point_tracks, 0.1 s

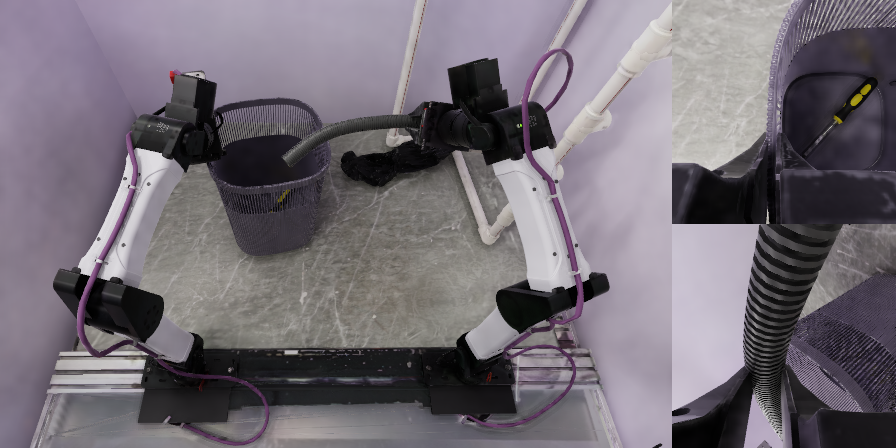R 149 -189 759, -15 -26 95, -13 96 24, 21. L -264 -149 830, -21 -26 94, 97 -20 16, 5. Camera 943, 3 -51 -86
0: (441.3, 125.0, 0.645)
1: (417.9, 111.8, 0.754)
2: (414.0, 134.3, 0.764)
10: (200.4, 157.0, 0.716)
11: (212.8, 149.9, 0.832)
12: (200.1, 152.0, 0.827)

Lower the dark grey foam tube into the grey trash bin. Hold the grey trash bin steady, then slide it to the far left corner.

0: (445.0, 122.7, 0.635)
1: (419.8, 112.8, 0.745)
2: (417.9, 123.9, 0.750)
10: (217.6, 146.6, 0.711)
11: (239.1, 135.3, 0.823)
12: (229.4, 136.0, 0.823)
